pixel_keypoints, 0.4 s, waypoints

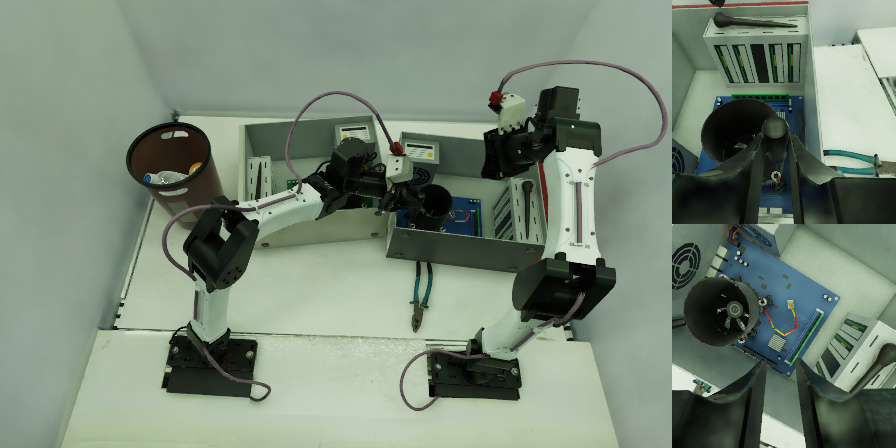R 341 -122 880, -28 -8 96, 91 -33 24, 24. L 185 -54 896, 99 15 7, -10 89 -44, 17. Camera 990, 0 -48 -88

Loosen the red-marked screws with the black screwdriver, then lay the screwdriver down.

R694414500644424499662413501 L530455515581473517582462508
